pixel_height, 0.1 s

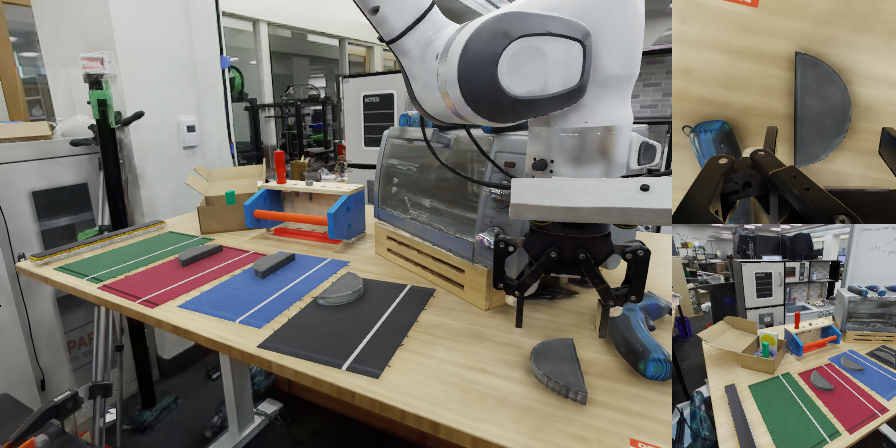R 231 250 420, 0 100 0, -93 0 37, 72. Camera 305, -1 28 96, 100 5 0

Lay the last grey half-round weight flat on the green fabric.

R556343036500500500499
